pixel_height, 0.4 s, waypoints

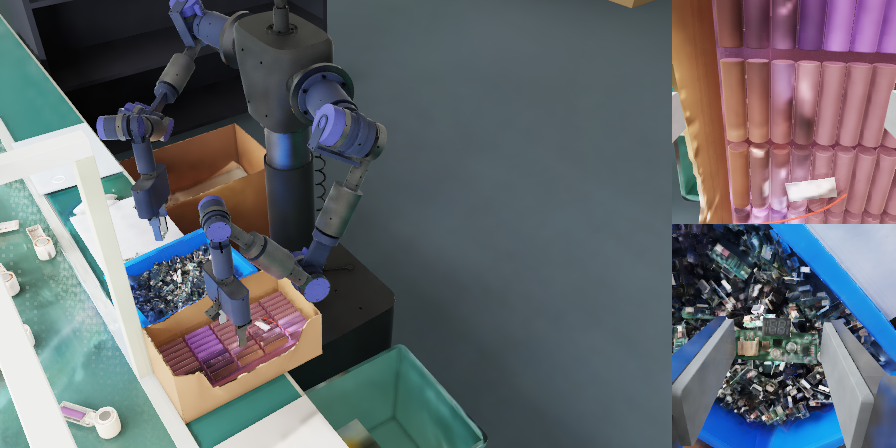R -480 1127 1365, 6 99 -16, 10 15 98, 39. L -253 1188 1063, 0 100 -3, -61 3 80, 90. Camera 1324, 0 63 78, 100 0 0

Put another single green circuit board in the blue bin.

R162235195499497500495 L231330136
